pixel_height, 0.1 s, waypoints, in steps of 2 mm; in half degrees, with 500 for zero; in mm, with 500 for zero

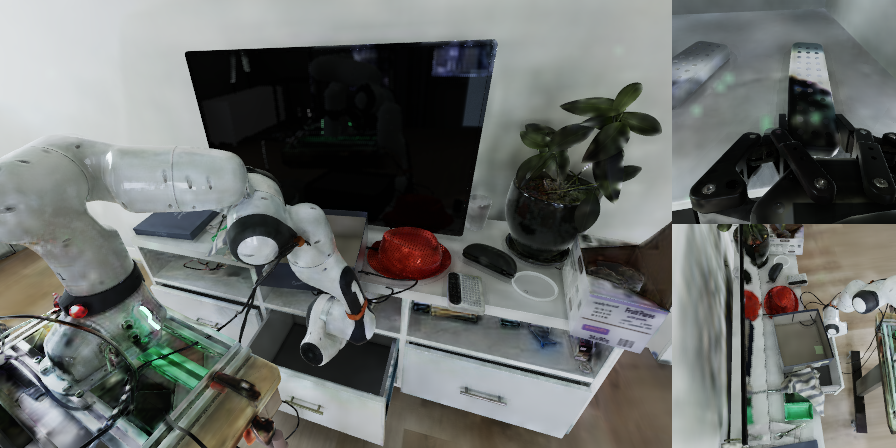R 26 889 790, 42 44 79, 88 1 -47, 50. Camera 1190, -4 55 84, 100 7 0

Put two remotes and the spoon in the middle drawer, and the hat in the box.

R353324156507482491460
